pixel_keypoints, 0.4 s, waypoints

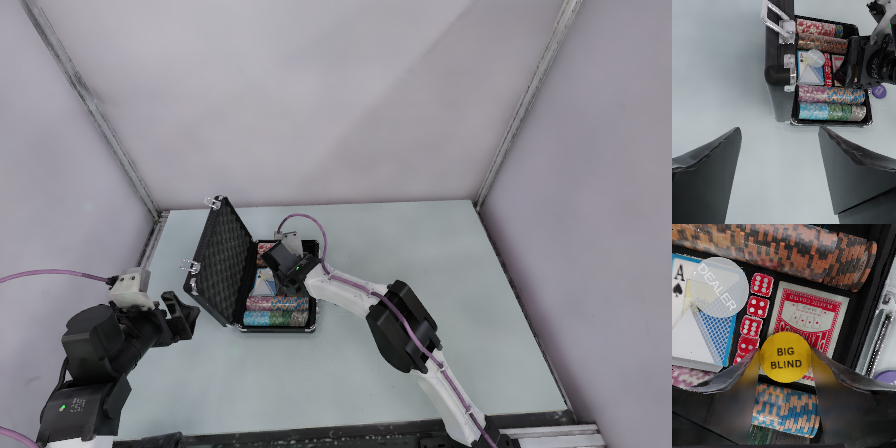R -120 169 943, -17 3 99, 97 -18 17, 47. L -322 178 676, 9 -41 91, 98 -13 -15, 70. Camera 869, 0 -66 -75

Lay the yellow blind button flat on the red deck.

R460596493444591492472582495 L307698500364627499323633501
